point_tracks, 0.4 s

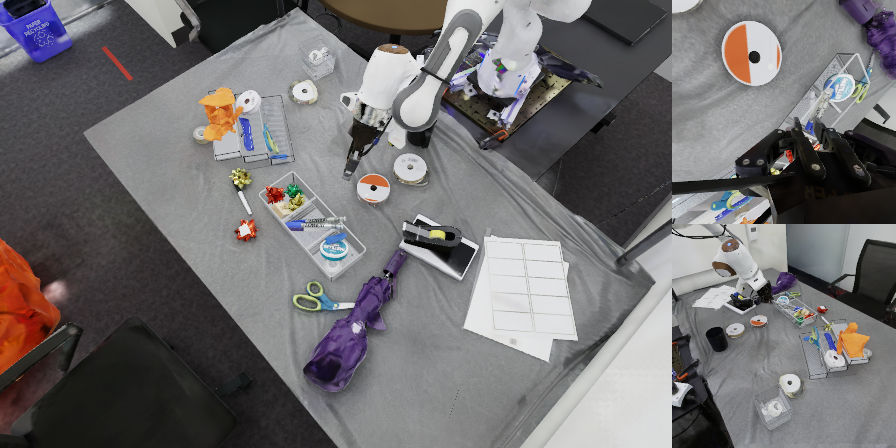R 32 -139 1169, -28 73 63, -15 61 -78, 25. Camera 1129, 0 -45 -89
0: (361.8, 135.1, 1.093)
1: (349.0, 168.7, 1.186)
2: (346.9, 177.4, 1.151)

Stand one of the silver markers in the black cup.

0: (364.3, 150.6, 1.087)
1: (347.8, 182.7, 1.178)
2: (344.4, 190.9, 1.141)
